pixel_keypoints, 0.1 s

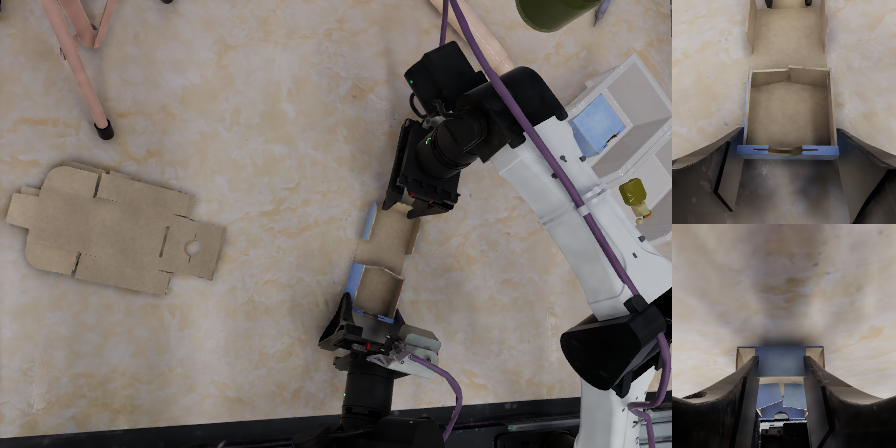R 90 -29 727, -28 22 94, 93 31 20, 35. L 47 114 707, 17 -87 46, 93 30 23, 71. Camera 703, 24 -6 -97

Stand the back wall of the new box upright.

R600457491551463500579479496 L521761501562638500505613502
